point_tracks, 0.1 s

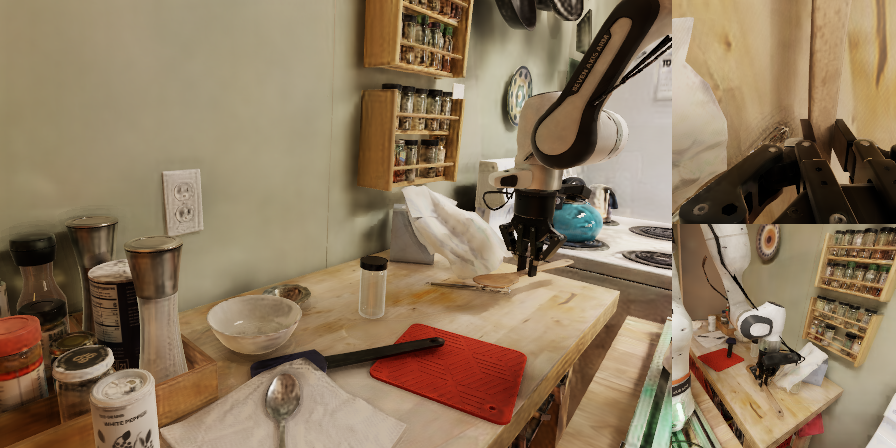R 397 93 844, 0 97 23, 55 19 -81, 20. Camera 336, 3 -97 -23
0: (533.5, 212.1, 0.816)
1: (518.2, 266.1, 0.860)
2: (536.3, 271.5, 0.827)

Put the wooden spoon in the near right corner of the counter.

0: (538.8, 220.1, 0.816)
1: (526.7, 274.7, 0.853)
2: (536.1, 277.6, 0.837)
